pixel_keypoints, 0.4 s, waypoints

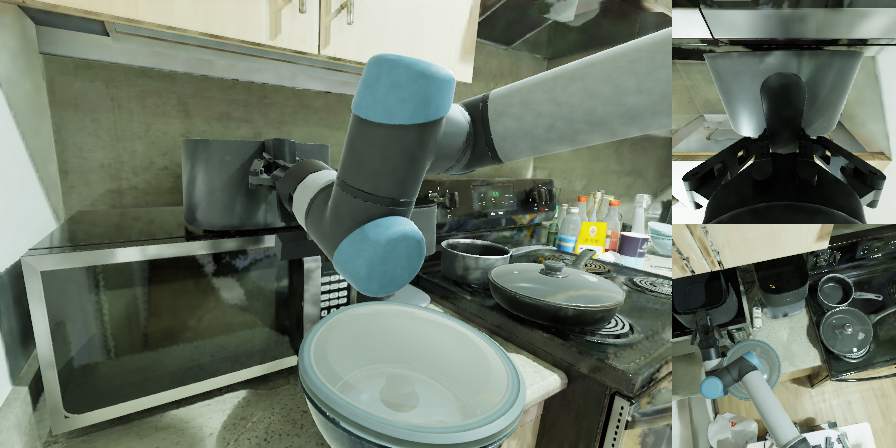R -86 -96 508, -45 -44 78, -88 7 -47, 32. Camera 407, 3 -98 -21

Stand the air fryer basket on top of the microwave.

R474451501453411490437410513
